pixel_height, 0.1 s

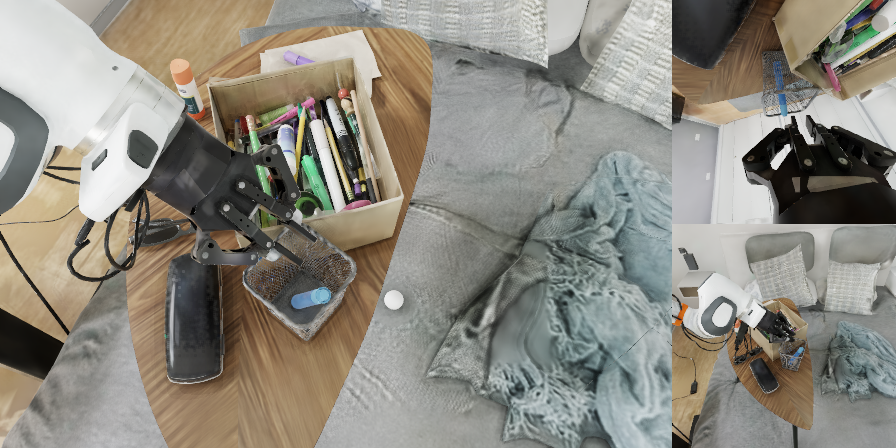R -41 497 227, 68 68 -27, 51 -19 84, 23. Camera 648, 0 89 45, 100 0 0

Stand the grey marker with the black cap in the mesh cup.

R300214162521506511499
